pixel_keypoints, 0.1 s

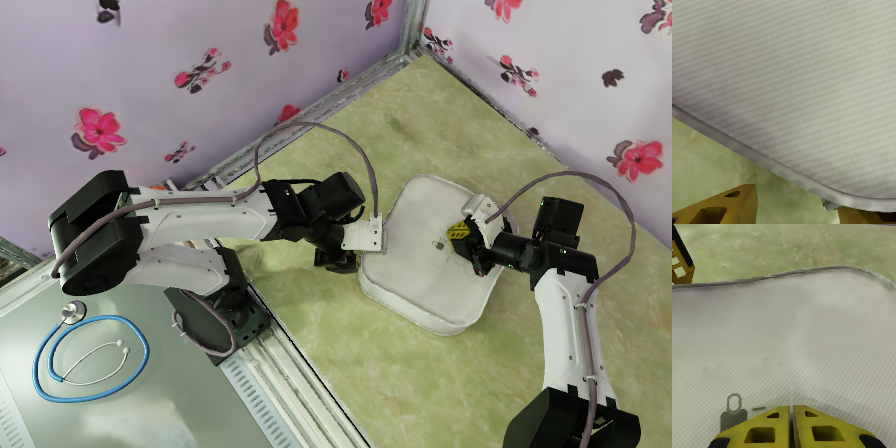R 218 19 799, -66 -24 71, 61 -72 33, 0. L 36 56 825, 51 37 78, -8 92 -39, 36. Camera 837, 0 -41 -91

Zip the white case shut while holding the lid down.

R675559523611539522617528522 L495490500529552487536516482
